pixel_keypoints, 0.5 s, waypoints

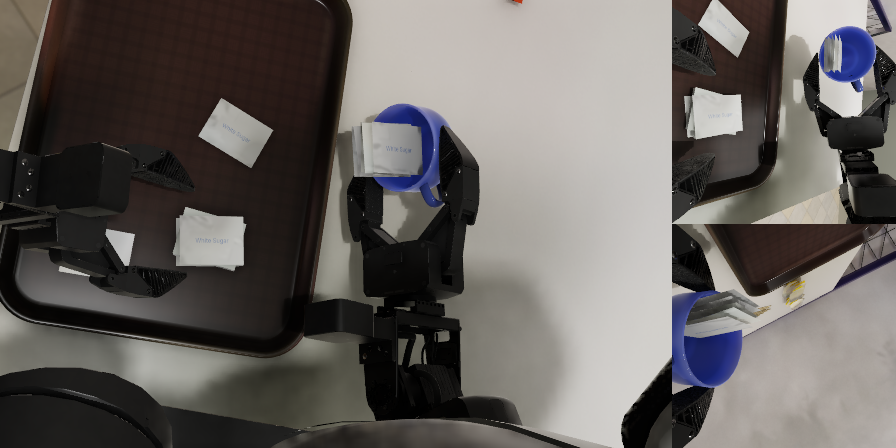R 72 -88 847, -1 -97 24, 73 -17 -67, 85. L -142 8 825, 61 18 77, -6 98 -18, 78. Camera 875, 29 -15 -94

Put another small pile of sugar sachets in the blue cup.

R576545500538383494609351506 L286488530377586531384452528
